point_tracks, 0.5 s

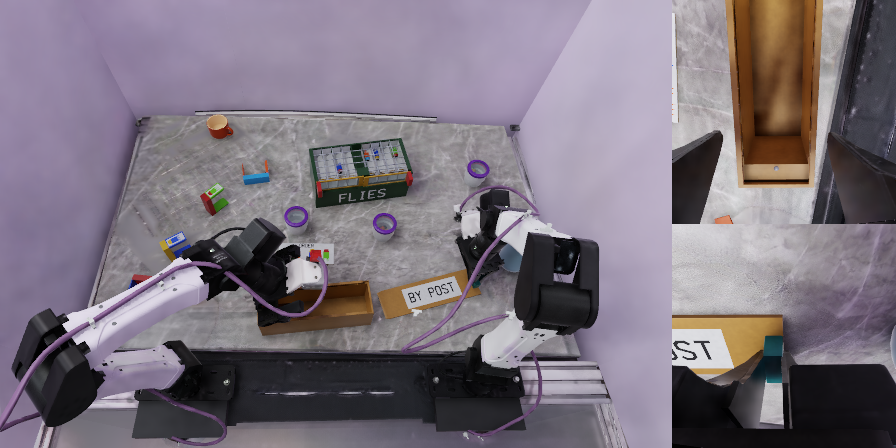R 337 129 1030, -5 43 90, 96 -22 15, 14. L -105 155 880, 55 38 74, 10 86 -51, 87. Camera 965, 2 -51 -86
0: (492.5, 259.9, 0.922)
1: (467.4, 278.7, 1.028)
2: (480.1, 275.3, 1.033)
10: (244.9, 282.4, 0.791)
11: (287.1, 322.9, 0.853)
12: (284.8, 274.6, 0.907)

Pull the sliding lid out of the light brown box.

0: (491.4, 261.6, 0.923)
1: (463.5, 281.7, 1.027)
2: (483.1, 276.2, 1.035)
10: (244.9, 282.1, 0.792)
11: (287.0, 322.5, 0.854)
12: (284.4, 274.1, 0.909)
